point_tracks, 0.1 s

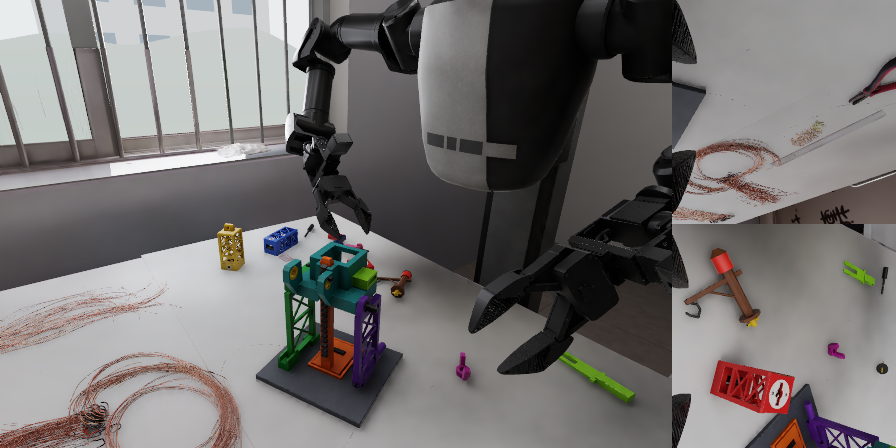R 42 28 927, 38 83 -42, -84 12 -53, 78. L 187 155 484, -79 61 -3, -59 -78 -20, 65. Camera 479, 1 -93 -38
0: (334.8, 195.5, 0.977)
1: (370.4, 233.4, 0.953)
2: (336.6, 238.9, 0.901)
10: (563.5, 290.0, 0.488)
11: (470.0, 324.5, 0.476)
12: (505.1, 373.8, 0.493)

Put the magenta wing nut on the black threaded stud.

0: (323.2, 193.6, 1.023)
1: (357.6, 229.7, 1.022)
2: (328.7, 237.7, 0.960)
10: (568.6, 287.1, 0.505)
11: (488.6, 339.0, 0.488)
12: (516.5, 367.4, 0.528)
